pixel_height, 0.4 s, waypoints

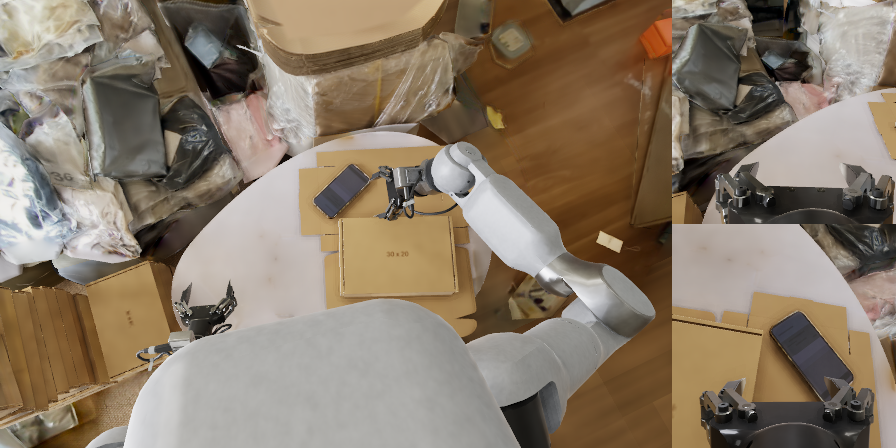R 94 1065 353, -48 87 8, -15 -17 97, 88. L -292 1029 134, -6 60 80, 100 -2 9, 88. Camera 1196, 0 97 26, 100 0 0

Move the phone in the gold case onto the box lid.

R352187103497453479500
